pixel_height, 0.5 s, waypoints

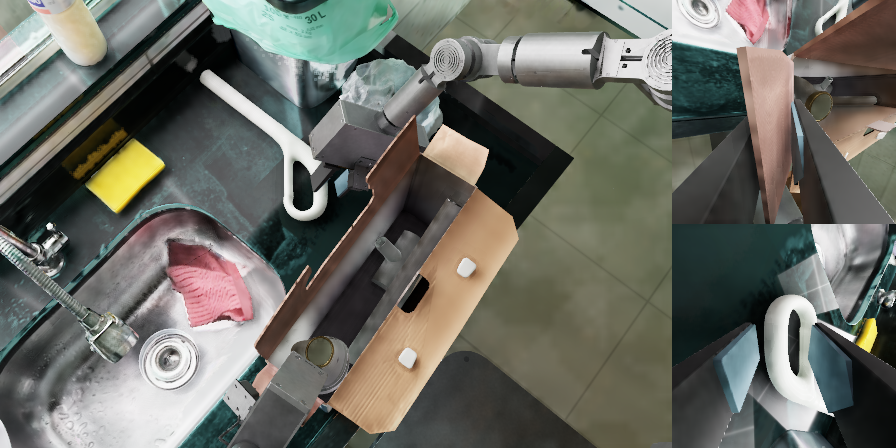R -9 886 376, -54 80 -25, -83 -56 -3, 38. L -53 724 49, 18 87 45, 52 -47 71, 12. Camera 940, 0 94 33, 100 0 0

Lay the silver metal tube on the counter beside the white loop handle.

R332177077500500500491 L289394214499501500497
